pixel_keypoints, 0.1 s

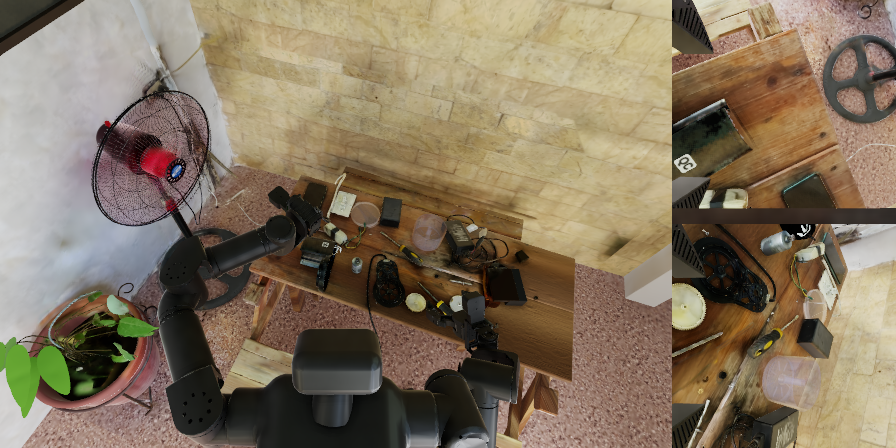R 330 222 1190, -23 -33 91, 96 -24 16, 108. L -114 42 1259, -11 38 92, 70 -63 35, 108. Camera 1244, 1 -55 -83

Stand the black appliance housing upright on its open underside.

L469495514479499513456540507
